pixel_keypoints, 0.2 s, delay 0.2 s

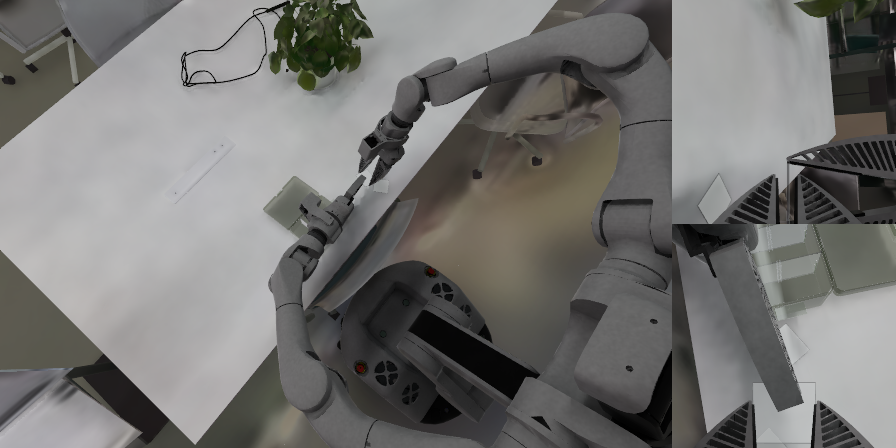R 96 -148 1058, -26 45 86, -59 -77 23, 43. L 75 -131 1060, 51 -68 52, 25 -46 -85, 12. Camera 1093, 0 -29 -96

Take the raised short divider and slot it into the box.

R546391500537437501526418499 L505473499526432503524438495
